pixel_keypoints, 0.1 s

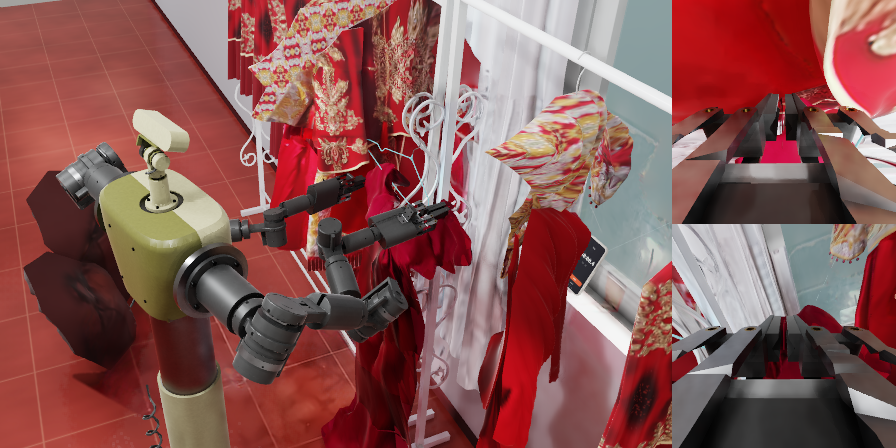R 283 -38 1953, 89 -31 34, 46 71 -53, 6. L 73 -131 2279, 74 -30 60, 17 -78 -61, 7. Base. Camera 2298, 0 -83 -56

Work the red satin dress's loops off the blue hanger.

R566499501602475501605481503 L495453500524434502522441499 B500500502
